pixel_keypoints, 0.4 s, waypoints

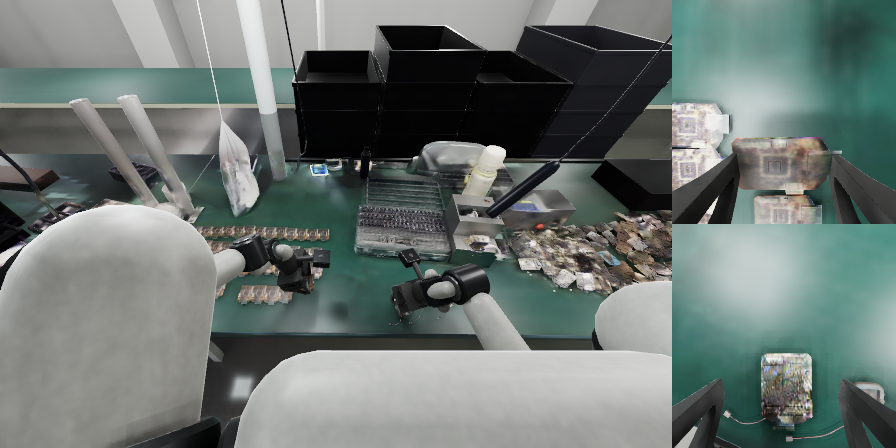R 186 196 690, -24 36 90, 93 -18 32, 69. L -82 165 711, 38 64 67, -2 73 -69, 54. Base. Camera 694, 0 -69 -72

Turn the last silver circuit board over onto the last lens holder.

R601591495549599459575598493 L451554505483598489484567480 B500500500
